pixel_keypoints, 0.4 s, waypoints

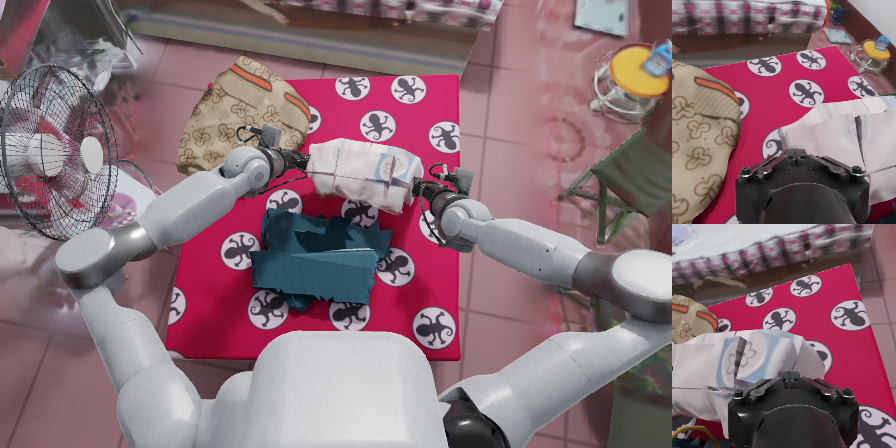R 207 -121 1182, -21 -39 89, 95 12 28, 0. L -70 -187 1231, 42 -23 88, 88 34 -34, 0. Camera 1277, 0 -33 -94

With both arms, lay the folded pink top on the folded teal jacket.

R578459486556437487562438487 L436409484464404485458402486
